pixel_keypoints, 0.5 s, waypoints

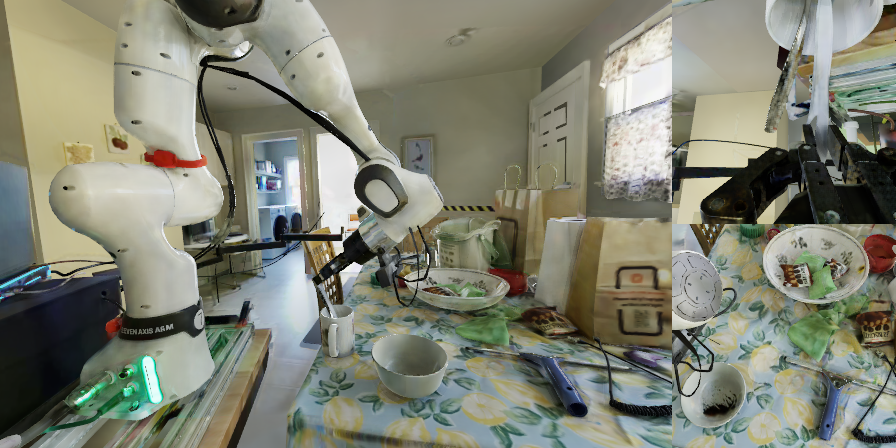R -38 136 675, -69 60 41, -43 12 -89, 18. Camera 377, -5 -99 -9

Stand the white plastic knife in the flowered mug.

R523558491491596478486600501
